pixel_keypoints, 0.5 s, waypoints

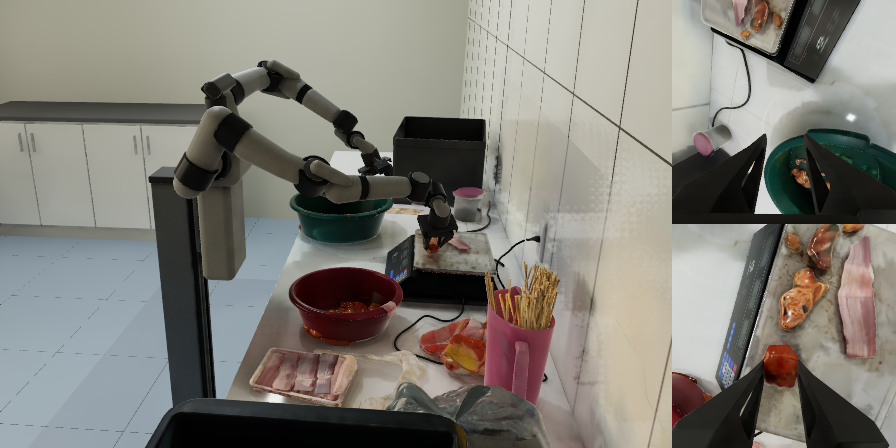R 274 60 1915, -8 74 67, 98 -5 17, 37. L 155 -113 2168, 39 88 27, -89 44 -15, 44. Camera 847, 0 -94 -34

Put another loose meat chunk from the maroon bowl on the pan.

R603485501585534501607531502 L534398500538455500557441500
